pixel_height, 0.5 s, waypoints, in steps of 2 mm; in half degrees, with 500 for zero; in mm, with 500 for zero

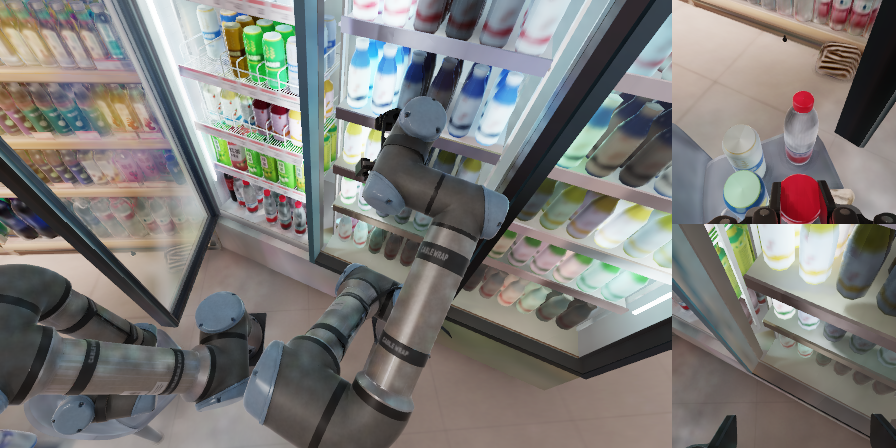R 137 562 604, -5 88 48, 100 3 6, 88. L -661 1054 266, -36 76 55, 84 0 55, 28. Camera 1666, 3 78 62, 100 -3 0

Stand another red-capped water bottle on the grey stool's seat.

L121385250500484500472
